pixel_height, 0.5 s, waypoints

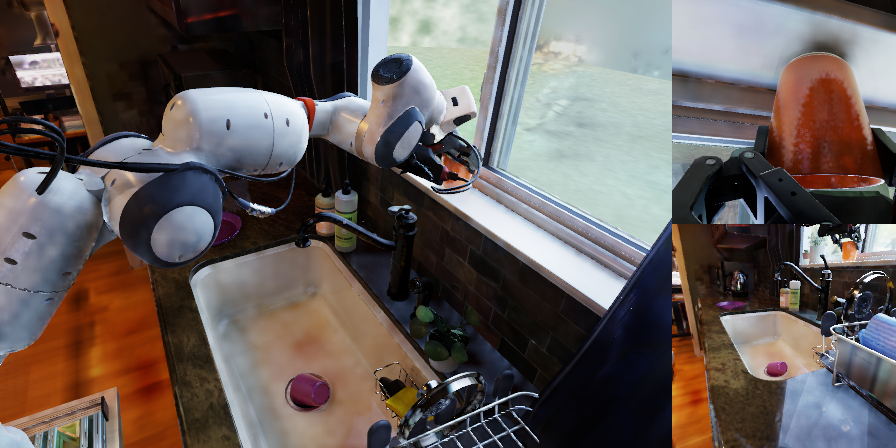R 270 394 868, 53 70 47, -66 0 75, 74. Camera 726, 0 54 84, 100 0 0

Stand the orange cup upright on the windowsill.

R457165330499500501515
